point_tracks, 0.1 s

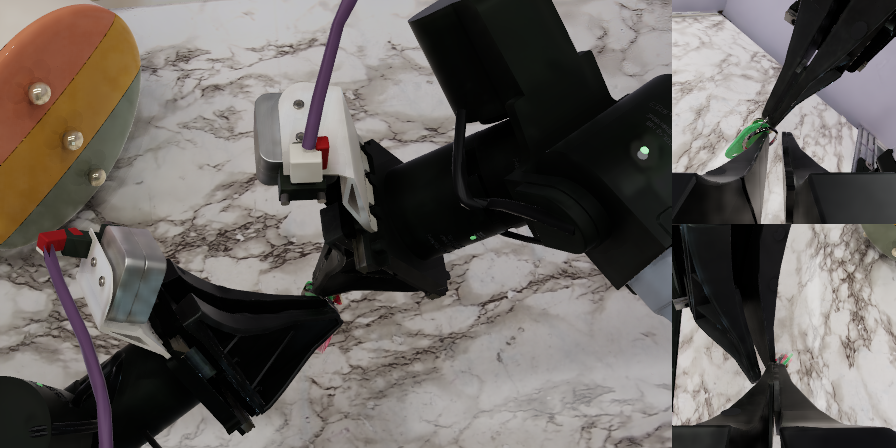R -9 35 518, -82 34 46, -11 -88 46, 2. L -19 60 530, 80 -59 14, 47 46 -75, 12. Camera 754, -2 -38 -92
0: (488.0, 213.5, 0.463)
1: (324.4, 291.6, 0.513)
2: (320.9, 261.6, 0.523)
10: (161.8, 422.8, 0.514)
11: (319.4, 326.0, 0.518)
12: (298.3, 299.9, 0.543)

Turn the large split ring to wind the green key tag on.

0: (486.2, 215.0, 0.464)
1: (323.5, 293.4, 0.514)
2: (320.1, 265.9, 0.523)
10: (163.4, 420.8, 0.516)
11: (319.6, 322.7, 0.520)
12: (298.6, 297.5, 0.544)
